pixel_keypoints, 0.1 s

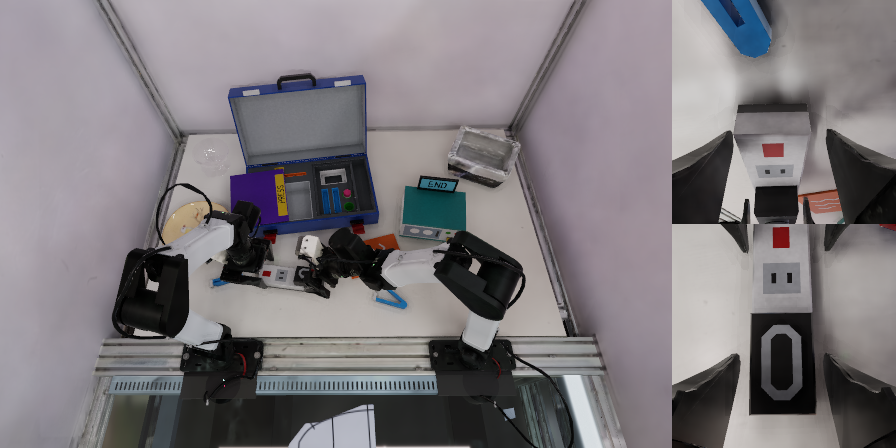R -68 135 974, -84 16 52, 15 -86 50, 65. L -195 130 1010, 2 50 86, 15 -86 49, 73. Camera 962, -3 -50 -86

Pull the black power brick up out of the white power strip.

R513571500471602498477553502 L421547506434551507425602502
